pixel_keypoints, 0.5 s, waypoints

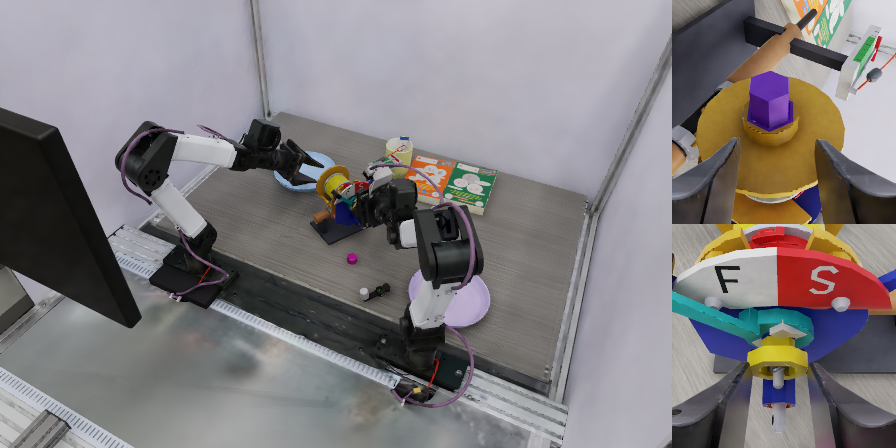R 65 -43 1298, -53 -38 76, 84 -38 39, 32. L -57 -144 1377, 72 4 69, 42 -82 -39, 39. Camera 1006, 0 -73 -69

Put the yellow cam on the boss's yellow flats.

R552500501521477506527473496 L445414500483410501475434499
